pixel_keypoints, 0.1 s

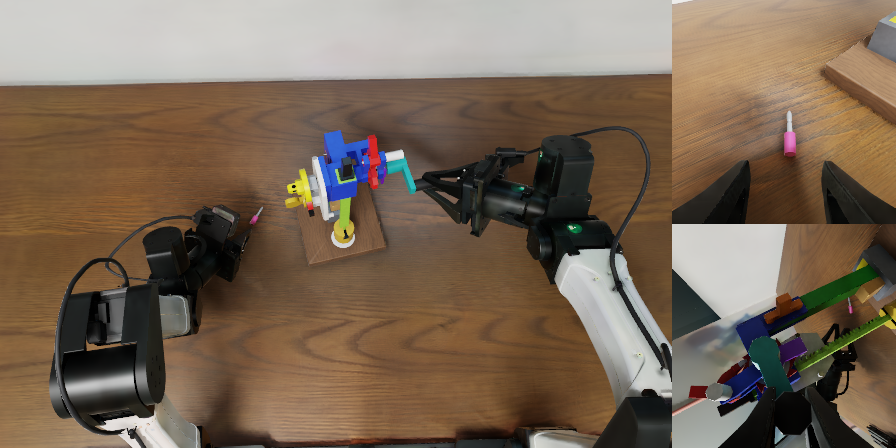R 140 -61 762, -83 -28 49, 12 76 63, 16. L -182 10 953, 41 -54 74, 88 45 -17, 40. Camera 932, 0 -38 -93

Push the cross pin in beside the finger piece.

R672471501592432507592448494 L365573505416525507392506506
